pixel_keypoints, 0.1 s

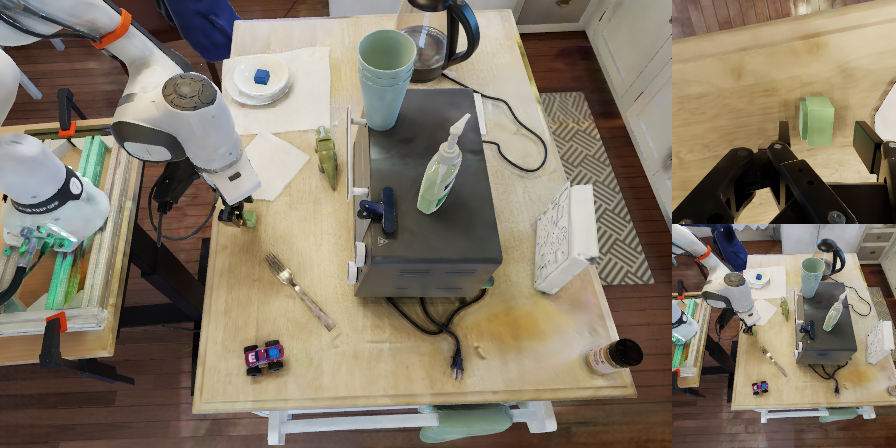R -190 -27 895, 3 45 89, 15 -88 45, 51. Camera 832, -2 -45 -89

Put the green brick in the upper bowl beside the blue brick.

R398446531407514526416467528
